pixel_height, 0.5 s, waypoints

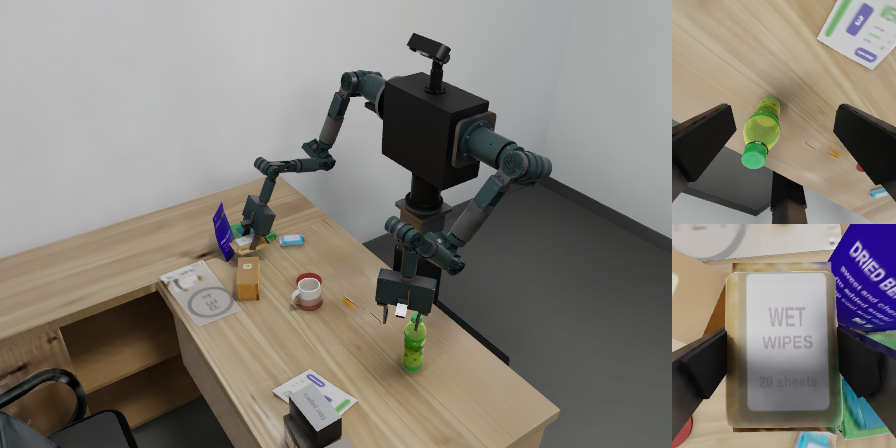R -321 1284 1762, -35 91 -21, -49 1 87, 68. L 180 1147 1199, -4 100 0, -96 -4 27, 80. Camera 1383, 0 56 83, 100 0 0

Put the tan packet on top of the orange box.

R247241156499500501492 L401322236
